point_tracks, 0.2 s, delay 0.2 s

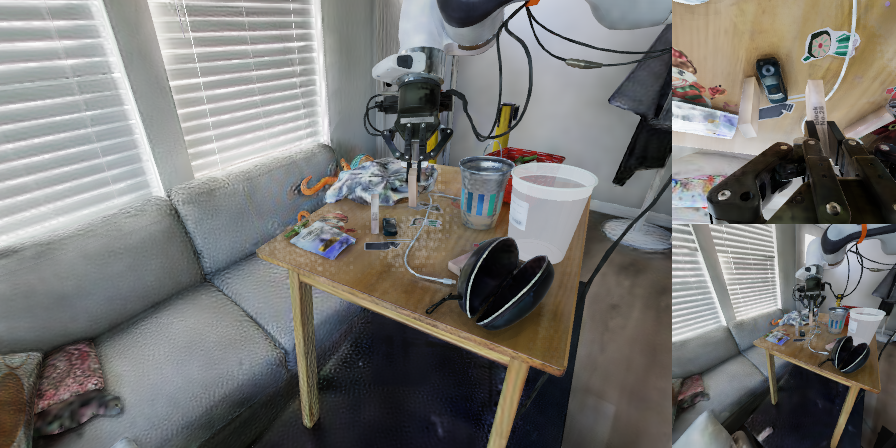R 146 -91 649, -6 100 3, 95 6 -32, 14. Camera 345, -6 -88 -47
0: (418.0, 110.9, 0.646)
1: (404.6, 175.3, 0.655)
2: (423.3, 175.7, 0.644)

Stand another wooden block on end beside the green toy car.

0: (403.2, 131.4, 0.697)
1: (399.8, 187.0, 0.664)
2: (410.7, 186.7, 0.661)
